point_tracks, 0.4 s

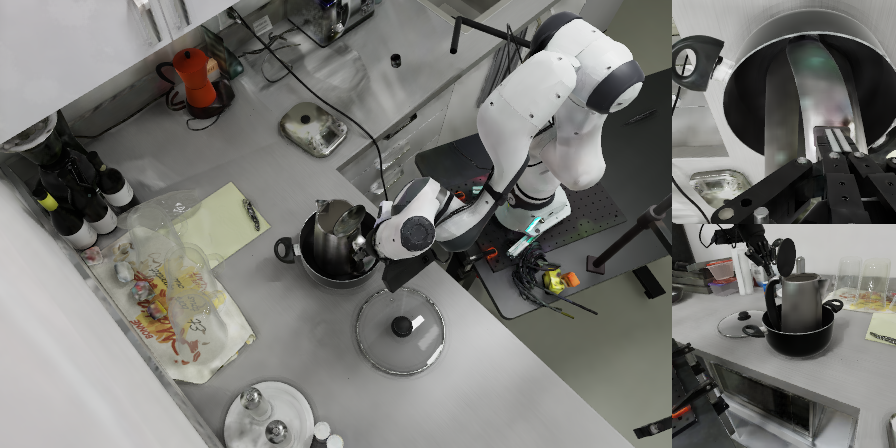R 74 58 1333, -24 12 96, -79 56 -26, 0. Camera 1447, 0 -45 -89
0: (380.5, 242.9, 1.218)
1: (368.5, 244.6, 1.336)
2: (362.2, 249.2, 1.330)

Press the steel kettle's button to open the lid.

0: (386.6, 242.0, 1.180)
1: (373.7, 243.9, 1.299)
2: (367.4, 248.6, 1.293)
